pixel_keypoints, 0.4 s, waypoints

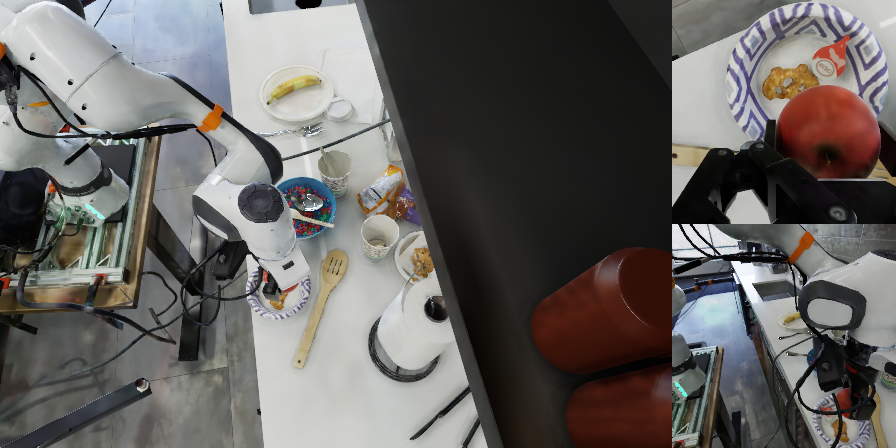R -120 119 962, -2 44 90, 21 -87 44, 72. Camera 1010, 1 -45 -89

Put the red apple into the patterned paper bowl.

R448568548450611552456580533
